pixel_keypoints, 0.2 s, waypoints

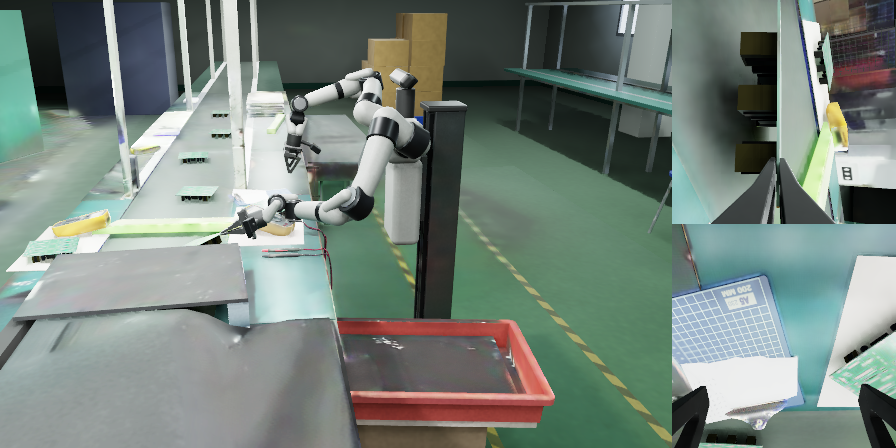R -182 -222 2317, -18 93 32, 11 34 -93, 89. L -351 27 1851, -93 35 -8, -34 -93 -15, 2. Camera 725, 0 -94 -34

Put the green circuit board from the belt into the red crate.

R459371500454411498455420502 L424488497387505497389511496
